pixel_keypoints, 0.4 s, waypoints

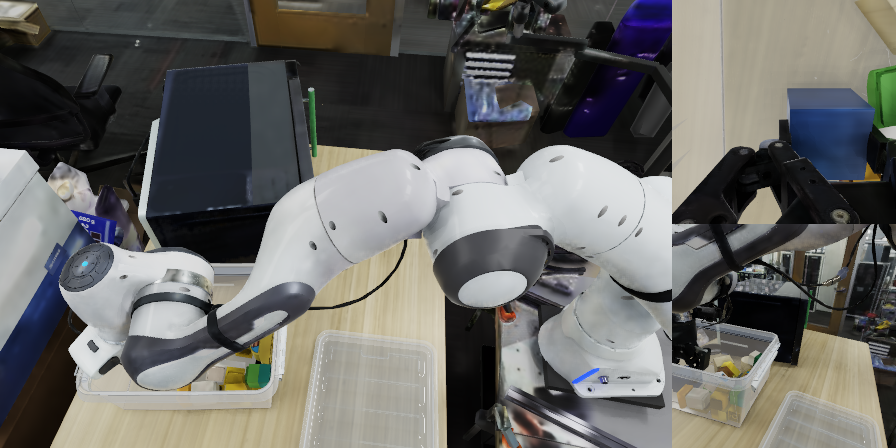R -304 258 813, -1 61 79, 100 -6 6, 53. Camera 849, 0 -60 -80

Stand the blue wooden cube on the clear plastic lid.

R285608316306662343326664336
